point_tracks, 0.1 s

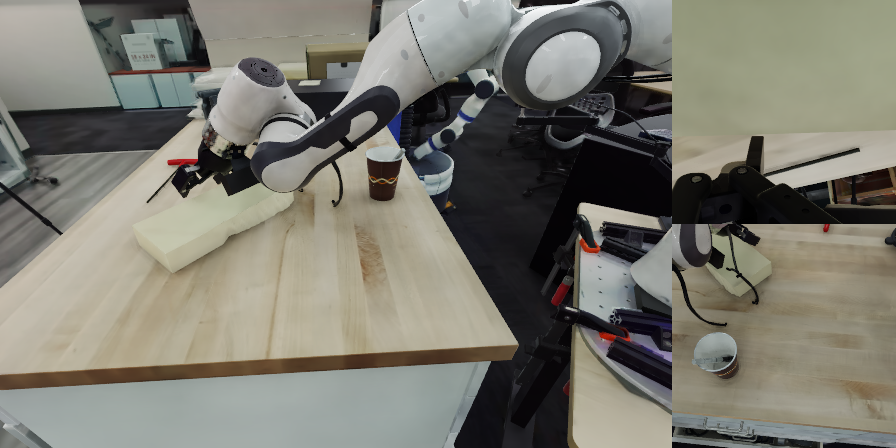R -312 -83 718, -58 45 68, -54 41 -74, 87. Camera 377, -2 -83 -56
0: (216.9, 156.6, 0.637)
1: (219.0, 180.6, 0.757)
2: (178.9, 196.0, 0.678)

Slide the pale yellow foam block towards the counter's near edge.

0: (220.6, 163.4, 0.646)
1: (221.3, 185.1, 0.767)
2: (181.9, 200.7, 0.688)
